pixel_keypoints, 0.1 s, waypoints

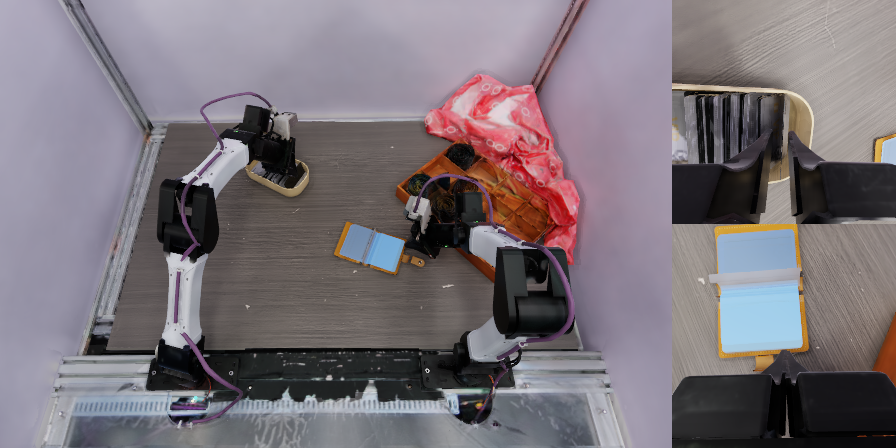R 183 49 1032, -75 1 66, 39 -80 46, 0. L -121 -146 1131, 51 2 86, 84 22 -50, 17. Camera 966, -2 -49 -87

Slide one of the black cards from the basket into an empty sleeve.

R616531500571533500573523500 L428412498464422496450419500
